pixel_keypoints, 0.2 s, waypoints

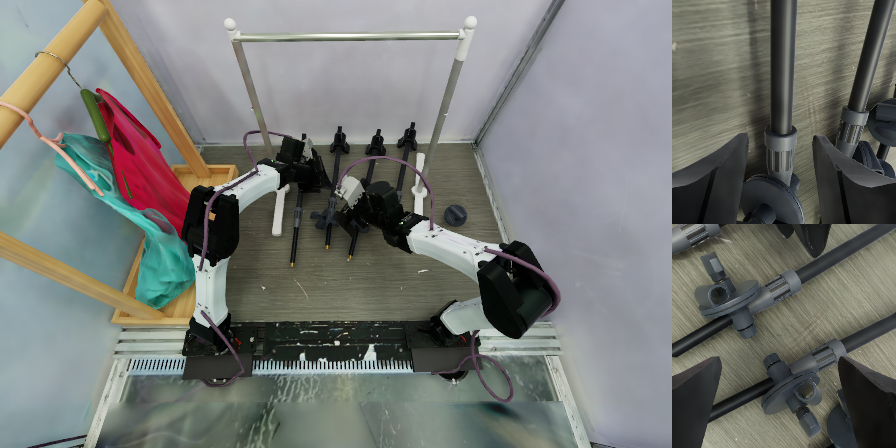R 46 -44 842, -57 -31 76, 60 -79 13, 86. L -41 -125 950, 53 -7 85, 83 -18 -53, 47. Camera 849, -1 -49 -87

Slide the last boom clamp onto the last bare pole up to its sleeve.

R554504483514501489544466498 L466439476496441485476447485
